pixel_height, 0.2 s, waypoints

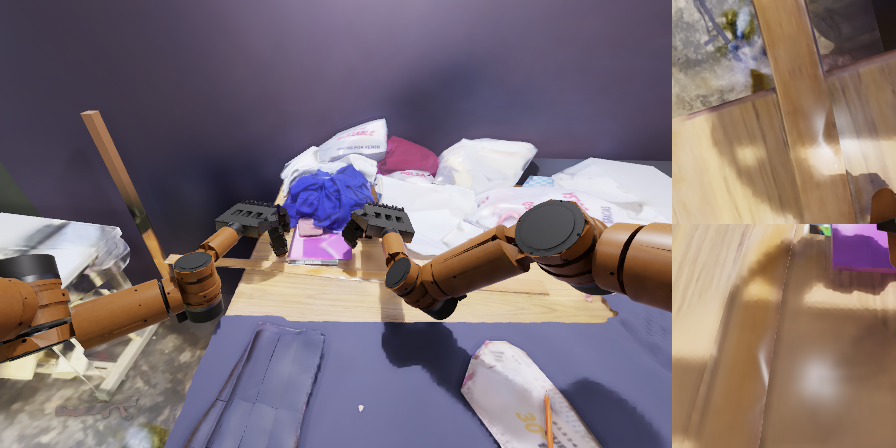R 67 576 687, -43 90 2, -58 -26 -77, 61, tips -96 -73 150, -111 -134 154, -89 -153 144, -37 -90 43, -19 -109 35. L -181 584 678, 24 97 -8, -36 17 92, 101, tips -97 63 158, -140 168 148, -117 189 144, -37 90 43, -18 109 35. Base. Camera 601, 0 60 80, 100 0 0

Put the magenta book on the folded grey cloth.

R358242022500500500499t500500500i500500500m500501498r500500500l500500500 L278246014500500500499t500500500i500500500m499500498r500500500l500500500 B500500500
